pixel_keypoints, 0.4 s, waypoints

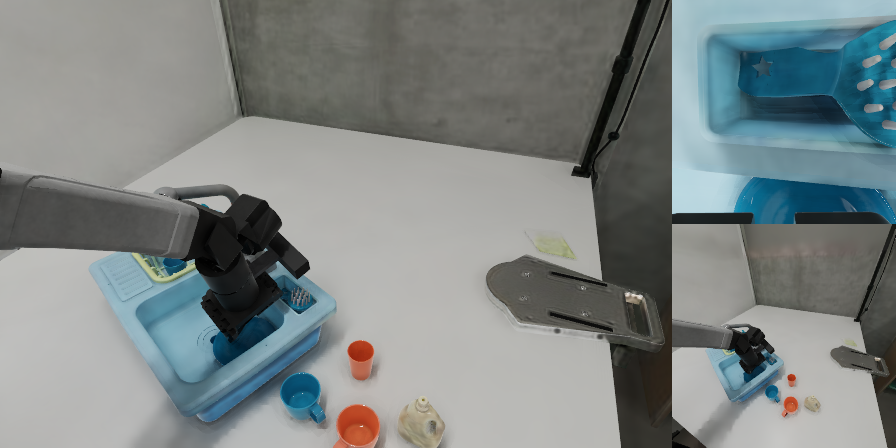R -166 177 639, 6 58 81, 68 57 -46, 0. Camera 565, -4 -82 -58

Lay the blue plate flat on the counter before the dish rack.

R368621501389659503396672503
